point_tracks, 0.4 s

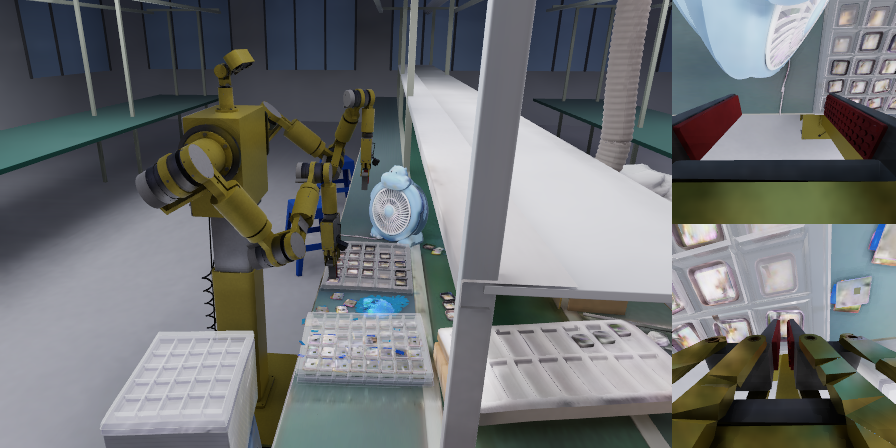R -9 164 1650, 5 92 38, -25 38 -89, 7. L 116 -148 1990, -2 94 34, -12 34 -93, 83. Camera 761, 0 -94 -34
0: (331.5, 240.5, 1.604)
1: (334.4, 271.6, 1.662)
2: (332.2, 275.4, 1.638)
10: (366.4, 157.3, 1.948)
11: (364.4, 190.4, 1.941)
12: (366.0, 183.5, 2.038)

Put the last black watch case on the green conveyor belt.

0: (331.3, 243.1, 1.604)
1: (334.3, 273.8, 1.664)
2: (332.0, 278.1, 1.637)
10: (366.5, 157.3, 1.948)
11: (364.4, 190.4, 1.941)
12: (366.0, 183.5, 2.038)
